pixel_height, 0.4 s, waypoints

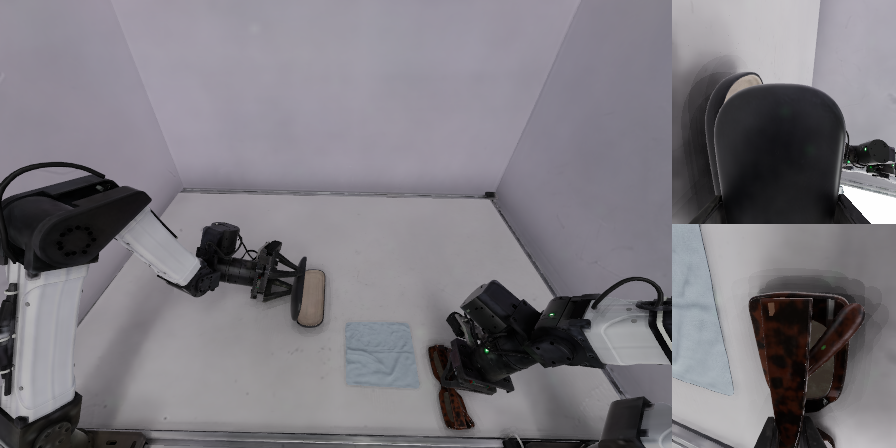R 222 569 216, -39 92 3, 92 39 -7, 11. L -89 536 420, 96 28 3, 28 -96 3, 58. Camera 594, 1 65 76, 100 -2 0

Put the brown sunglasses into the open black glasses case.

R442363062500500500496 L294281058500500500494
